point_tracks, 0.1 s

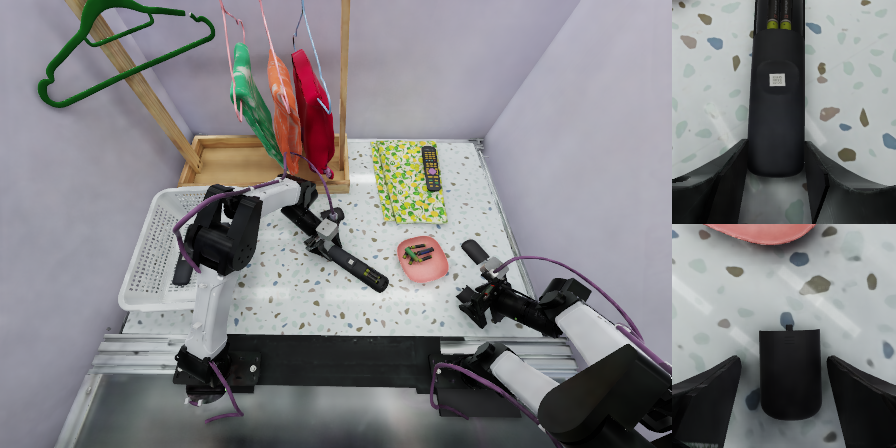R 370 201 669, -46 -15 87, 78 -54 32, 69. L -4 81 732, 74 66 14, -56 72 -41, 46. Camera 703, 0 -47 -88
0: (520.6, 319.2, 0.565)
1: (461.3, 308.3, 0.655)
2: (481.0, 287.5, 0.684)
10: (304.3, 224.7, 0.715)
11: (328.3, 259.9, 0.718)
12: (340.8, 242.9, 0.746)

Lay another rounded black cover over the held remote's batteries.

0: (520.8, 317.9, 0.566)
1: (461.6, 307.6, 0.657)
2: (481.4, 286.1, 0.685)
10: (304.3, 224.7, 0.715)
11: (332.7, 253.8, 0.728)
12: (336.6, 248.7, 0.736)
